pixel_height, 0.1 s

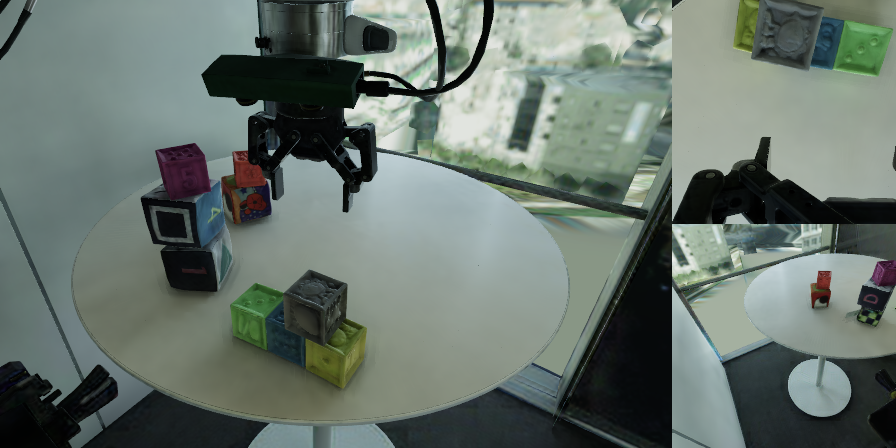R -22 214 426, 2 100 2, -95 1 32, 88. Camera 389, 2 49 87, 100 -3 0

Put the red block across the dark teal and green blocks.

R305187180498489502500
